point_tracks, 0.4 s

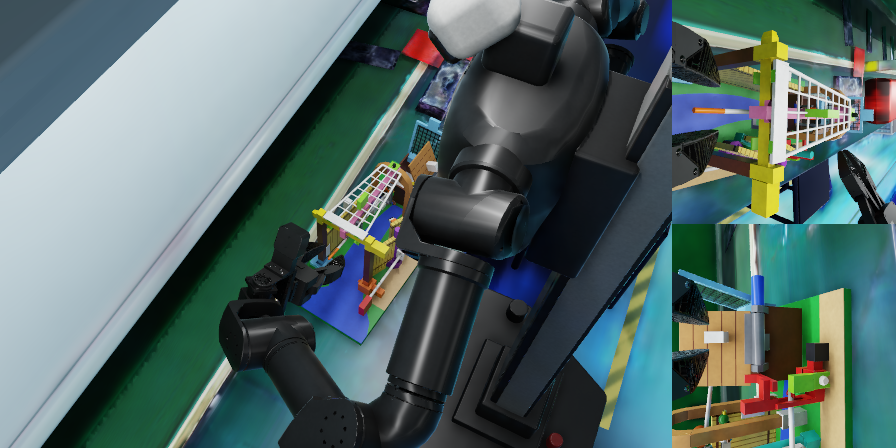R 251 -121 1430, -69 -7 72, -57 68 -47, 20. L -10 57 1295, 50 -31 81, 82 47 -32, 37. Camera 1265, 0 -56 -83
0: (500.1, 169.0, 1.343)
1: (456.5, 162.4, 1.439)
2: (447.5, 174.3, 1.420)
10: (297.6, 275.9, 1.197)
11: (342.8, 260.4, 1.285)
12: (319.1, 246.4, 1.304)

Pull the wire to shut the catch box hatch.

10: (285.8, 284.1, 1.166)
11: (333.4, 267.8, 1.254)
12: (308.6, 252.9, 1.273)
